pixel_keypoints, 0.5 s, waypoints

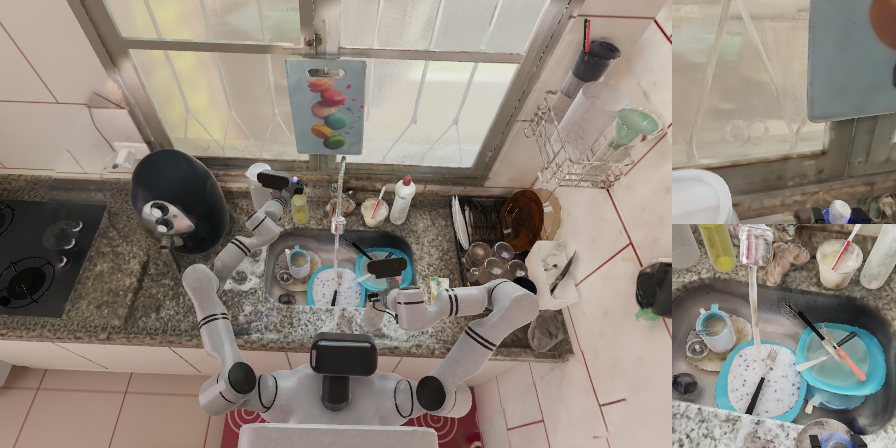R 127 203 1127, -9 10 99, 99 -13 10, 30. L -140 -142 1328, 19 -46 87, 97 20 -11, 29. Camera 1281, 2 -54 -84

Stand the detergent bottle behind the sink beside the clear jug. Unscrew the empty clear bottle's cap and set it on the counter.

R552610503537605504549603502 L452454524466435523456433521
